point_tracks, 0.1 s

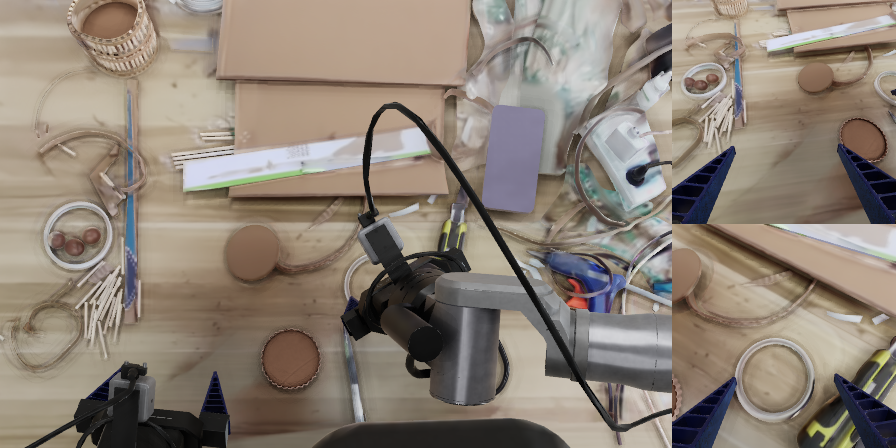R 67 72 1127, -26 -18 95, 85 -51 13, 102. L -195 176 1021, 10 -61 79, 99 10 -5, 103. Camera 1136, 0 -26 -97
0: (419.7, 304.2, 1.013)
1: (347.3, 303.7, 1.119)
2: (426.7, 255.2, 1.135)
10: (142.1, 458.0, 0.927)
11: (221.7, 379.5, 1.018)
12: (118.3, 368.6, 1.024)

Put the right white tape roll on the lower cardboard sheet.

0: (413.9, 309.0, 1.012)
1: (341.9, 307.1, 1.117)
2: (423.0, 259.4, 1.134)
